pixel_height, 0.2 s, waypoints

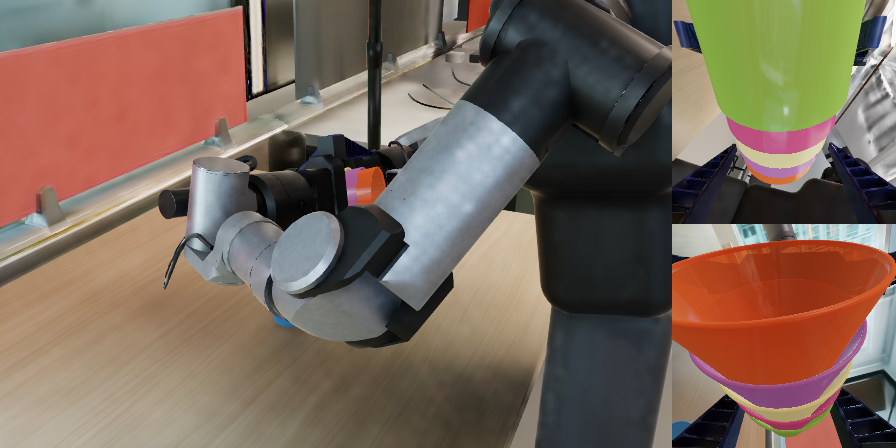R -43 391 1079, -62 -4 -78, -17 -97 19, 72. L 52 370 1049, 65 16 75, -11 -95 30, 103. Camera 618, 0 37 93, 100 0 0

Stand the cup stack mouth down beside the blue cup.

R306199228499500500459 L375193246499500498501
